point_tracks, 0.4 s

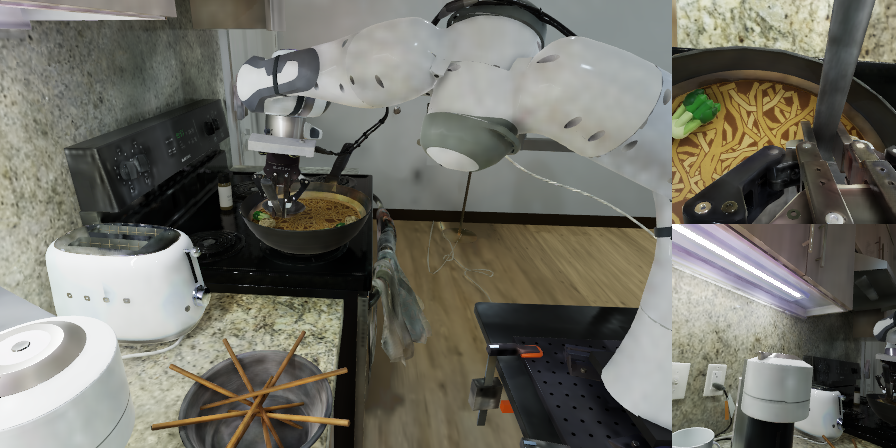R -132 -28 957, -11 96 26, -99 -11 0, 19. Camera 491, 0 -91 -41
0: (283.1, 160.3, 0.926)
1: (287.6, 212.9, 0.957)
2: (271.0, 211.1, 0.957)

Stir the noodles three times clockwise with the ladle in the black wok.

0: (291.0, 160.9, 0.988)
1: (293.5, 208.8, 1.028)
2: (285.5, 208.3, 1.028)
